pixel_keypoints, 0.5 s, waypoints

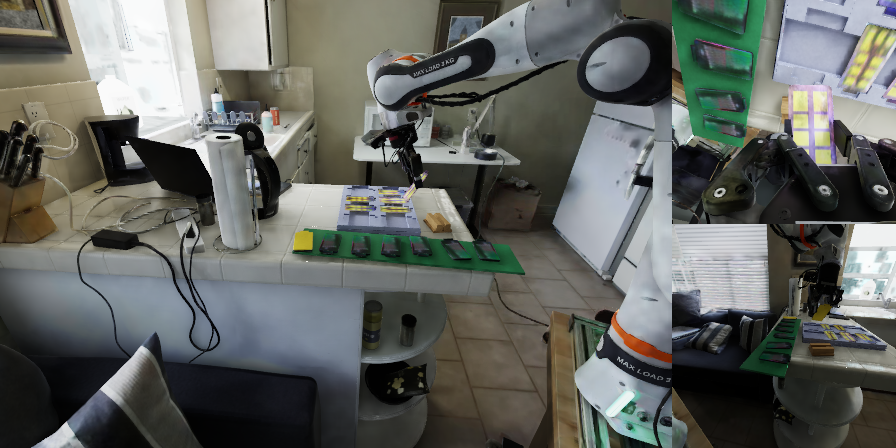R 227 -117 943, 34 87 35, -10 -34 94, 48. Camera 460, 1 -89 -45

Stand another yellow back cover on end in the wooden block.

R567396517596440532593437492
